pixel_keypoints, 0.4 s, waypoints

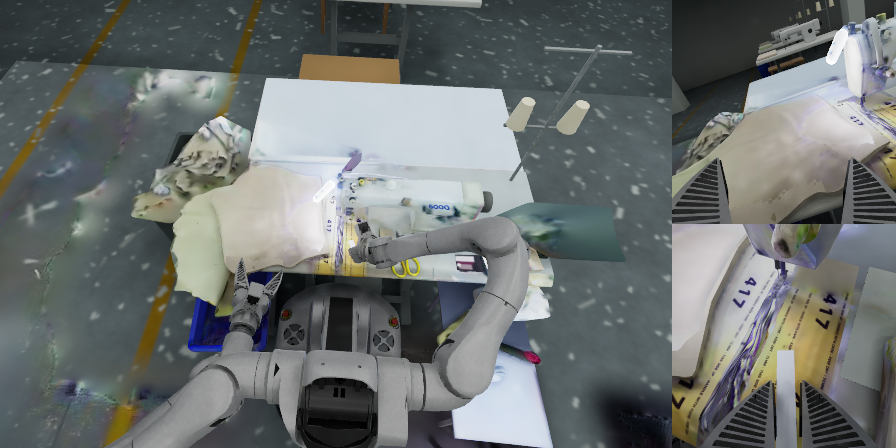R 74 95 1394, -18 5 98, 95 -26 19, 25. L -235 137 1179, 5 -60 80, 93 31 18, 118. Camera 1257, 2 -52 -85

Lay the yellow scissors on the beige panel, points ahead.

R540536472523538474538532476
